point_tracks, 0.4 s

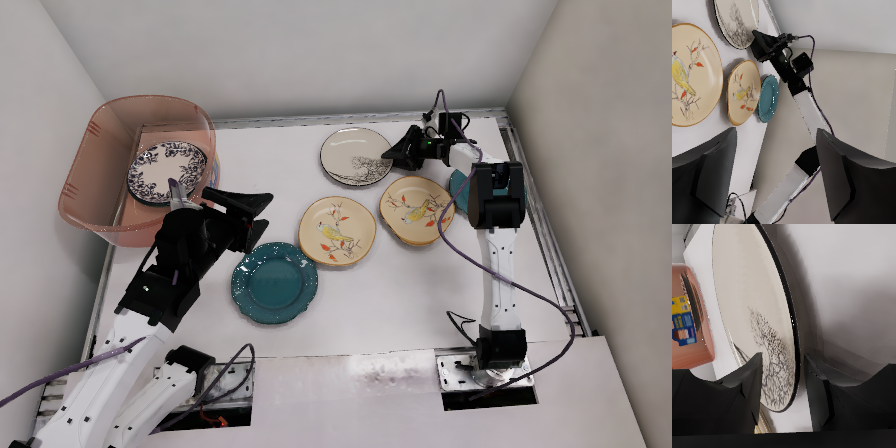R 154 -193 1156, -76 -14 63, 51 46 72, 32. L -141 -26 758, 33 -60 73, 25 -69 -68, 63. Camera 940, 0 -49 -87
0: (426.9, 159.1, 1.080)
1: (385.5, 152.1, 1.137)
2: (393.0, 162.6, 1.175)
10: (228.0, 251.2, 0.670)
11: (264.2, 194.0, 0.730)
12: (258.9, 225.3, 0.786)

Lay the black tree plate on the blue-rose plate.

0: (426.4, 159.4, 1.082)
1: (385.3, 152.3, 1.140)
2: (392.8, 162.7, 1.177)
10: (228.0, 251.2, 0.670)
11: (264.4, 193.9, 0.729)
12: (259.0, 225.4, 0.786)
